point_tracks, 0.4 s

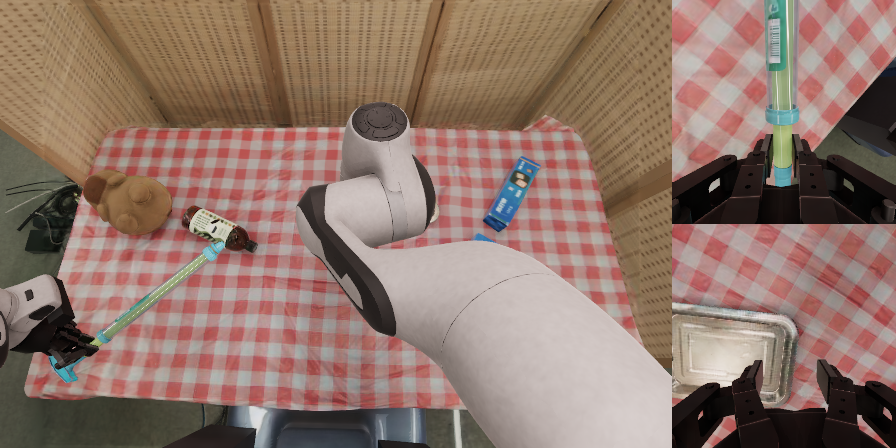R 46 -19 761, -2 33 94, -88 45 -18, 48. L -497 240 725, 18 50 85, 62 62 -49, 17. Camera 884, 0 -36 -93
0: (363.6, 190.6, 0.648)
1: (372.3, 207.6, 0.767)
2: (344.0, 222.0, 0.755)
10: (32.3, 329.9, 0.623)
11: (88.6, 352.2, 0.716)
12: (83.4, 337.8, 0.734)

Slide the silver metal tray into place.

0: (350.3, 180.6, 0.687)
1: (362.3, 201.1, 0.804)
2: (333.6, 211.6, 0.794)
10: (1.1, 331.6, 0.642)
11: (57.9, 352.3, 0.736)
12: (55.3, 345.0, 0.746)
